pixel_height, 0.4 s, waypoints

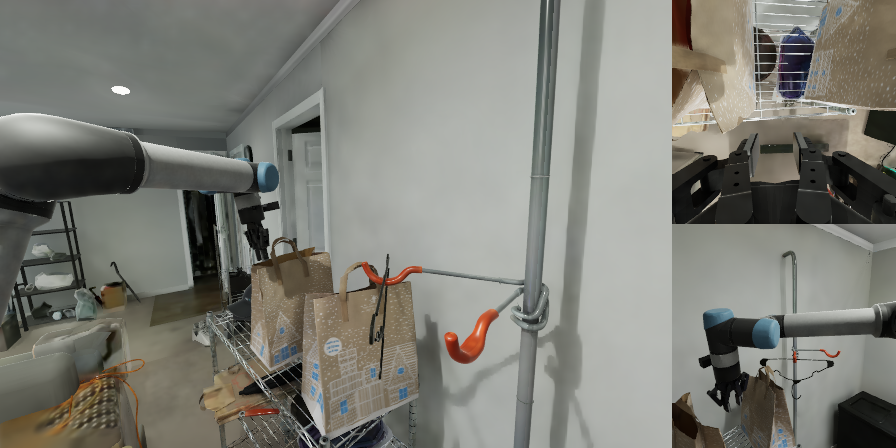R -243 223 871, 19 98 -4, 63 -15 -76, 31. Camera 525, 0 15 99, 100 3 0

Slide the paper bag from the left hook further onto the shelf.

R288257320523525478501
